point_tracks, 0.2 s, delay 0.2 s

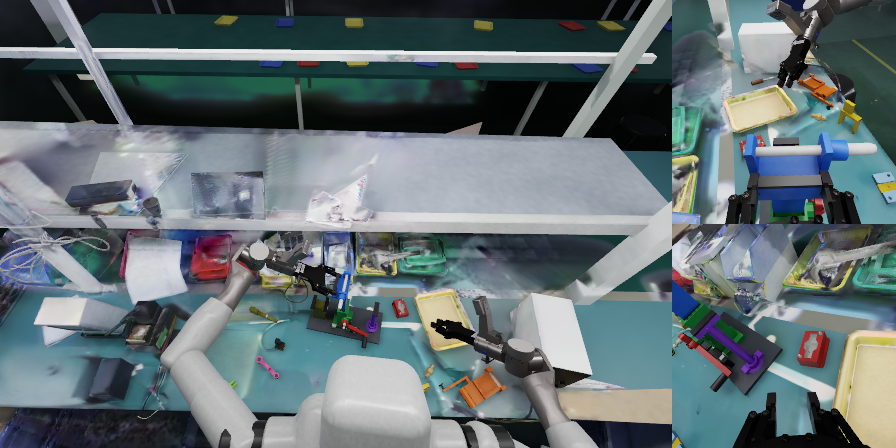R 343 337 1065, -65 -13 75, 76 -10 65, 28. L -3 192 1015, 91 38 14, -21 75 -62, 56. Camera 1192, 1 -63 -77
0: (471.9, 337.7, 0.976)
1: (433.3, 325.9, 1.049)
2: (441.1, 321.5, 1.081)
10: (300.5, 270.4, 0.998)
11: (332.5, 294.1, 0.991)
12: (337.6, 273.6, 1.038)

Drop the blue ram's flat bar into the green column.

0: (471.8, 337.8, 0.976)
1: (433.2, 326.0, 1.049)
2: (441.1, 321.6, 1.081)
10: (300.9, 272.1, 1.006)
11: (334.0, 290.1, 1.012)
12: (336.3, 280.7, 1.034)
